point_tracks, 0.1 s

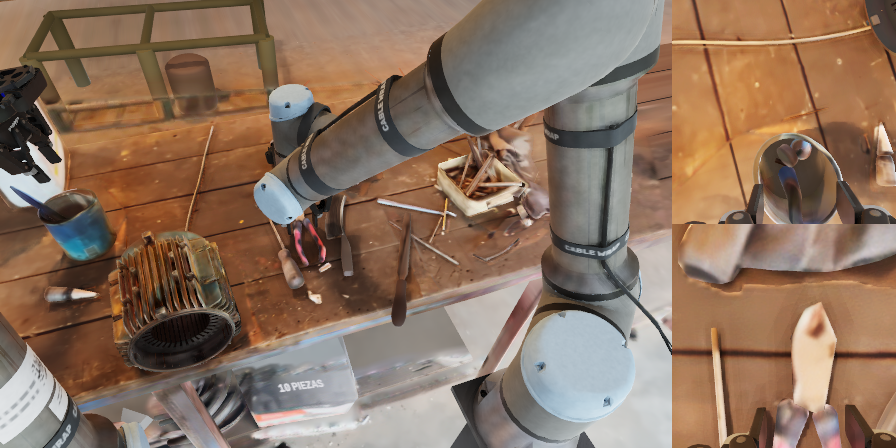R -75 4 943, 0 67 74, 94 -25 23, 57. L -521 -101 779, 21 65 73, 5 74 -67, 52. Camera 715, 0 -67 -74
0: (298.2, 185.3, 0.854)
1: (284.9, 230.2, 0.935)
2: (318.6, 221.4, 0.952)
10: (-3.7, 112.6, 0.692)
11: (40.2, 181.6, 0.755)
12: (56.1, 155.6, 0.804)

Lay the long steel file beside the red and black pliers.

0: (297.8, 180.6, 0.845)
1: (284.4, 226.3, 0.925)
2: (318.3, 217.5, 0.943)
10: (-3.6, 112.7, 0.692)
11: (40.4, 181.7, 0.755)
12: (56.2, 155.6, 0.804)
